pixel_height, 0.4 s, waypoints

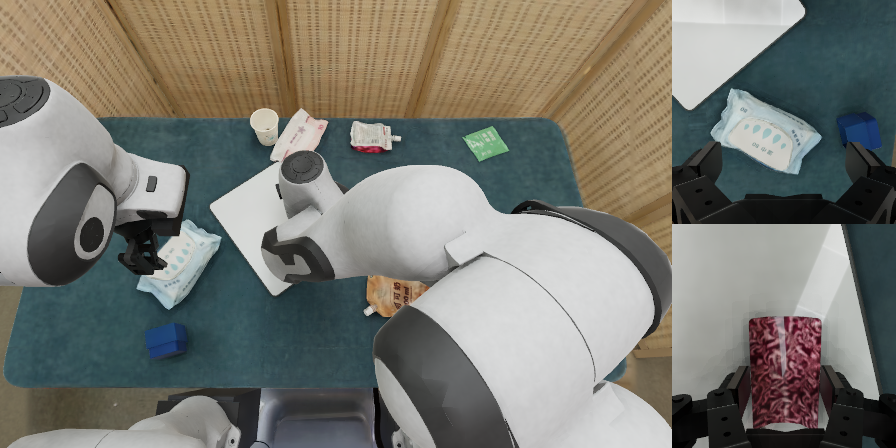R -43 835 296, 0 100 0, 93 0 36, 48. L -269 571 196, -1 100 -1, 0 -1 -100, 85. Camera 867, 2 93 36, 100 -2 0

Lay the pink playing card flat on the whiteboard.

R311235031500500500520
